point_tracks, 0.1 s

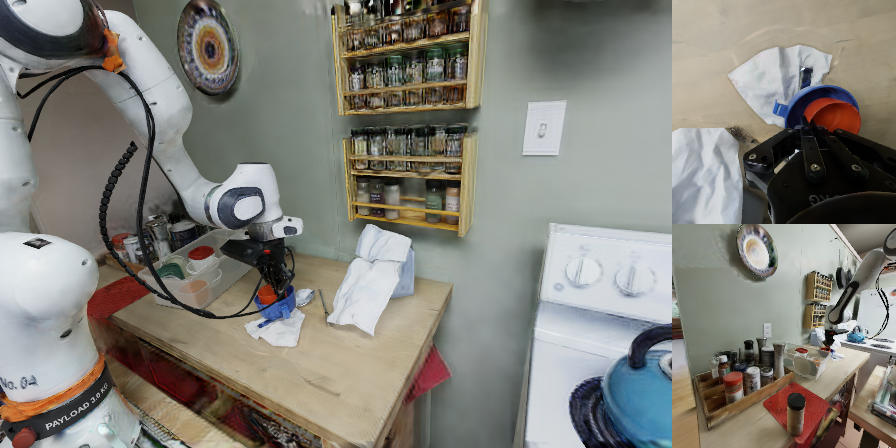R -145 186 850, 11 93 34, -73 -15 66, 4. Camera 519, -8 -93 -35
0: (271.8, 254.0, 0.810)
1: (282.9, 297.2, 0.842)
2: (277.2, 294.5, 0.858)

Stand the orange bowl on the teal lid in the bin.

0: (270.0, 236.0, 0.786)
1: (280.8, 281.2, 0.819)
2: (275.9, 279.1, 0.832)
